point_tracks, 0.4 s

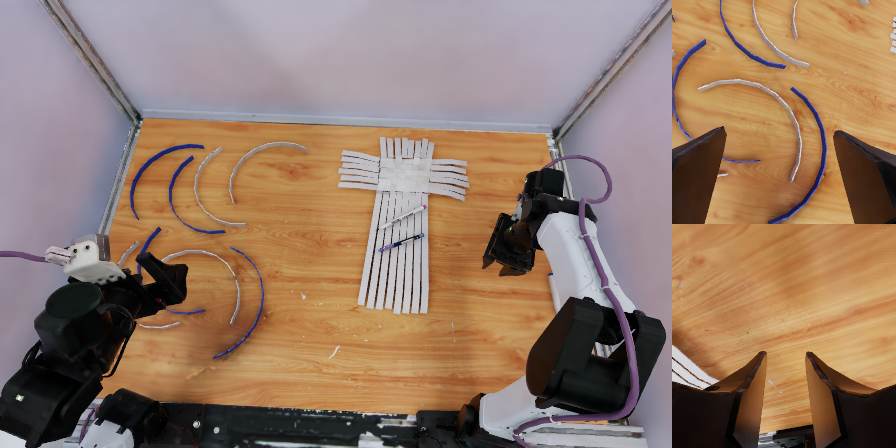R 336 88 819, 5 29 96, 89 41 -17, 31. L -308 85 669, 0 -62 79, 95 -25 -20, 87. Camera 855, 0 -41 -91
0: (517.5, 253.5, 0.704)
1: (483.4, 260.7, 0.823)
2: (506.5, 271.0, 0.815)
10: (127.8, 331.2, 0.574)
11: (184.4, 266.0, 0.658)
12: (131.2, 280.0, 0.680)

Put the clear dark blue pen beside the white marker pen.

0: (474.1, 240.4, 0.709)
1: (452.0, 247.2, 0.830)
2: (471.6, 263.4, 0.815)
10: (127.8, 331.1, 0.574)
11: (184.4, 266.0, 0.658)
12: (131.2, 279.9, 0.679)
